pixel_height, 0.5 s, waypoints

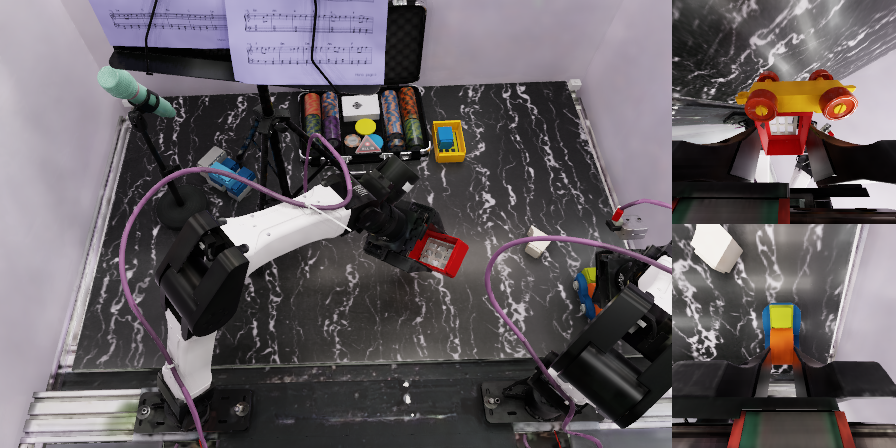R 466 891 364, -1 88 47, 100 0 3, 32. L 142 811 421, 54 84 8, 46 -37 81, 64. Camera 945, -3 86 51, 100 4 0

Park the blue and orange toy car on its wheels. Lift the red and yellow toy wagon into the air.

R606293052503500500468 L432250134500500500459
